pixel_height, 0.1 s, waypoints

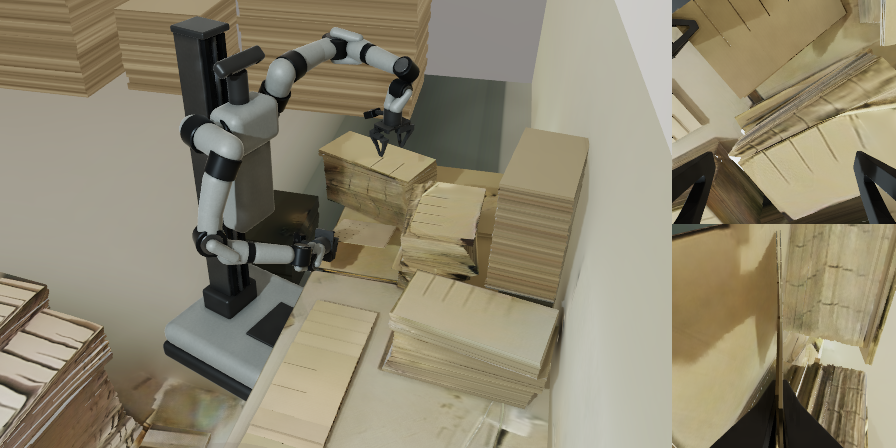R -2 1250 1734, 44 34 83, 9 -94 34, 3. L 174 945 1801, 0 100 0, 74 0 67, 89. Camera 1361, 0 56 83, 100 0 0

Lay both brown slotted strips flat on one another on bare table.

R335239110501500499497 L391148417500500499501
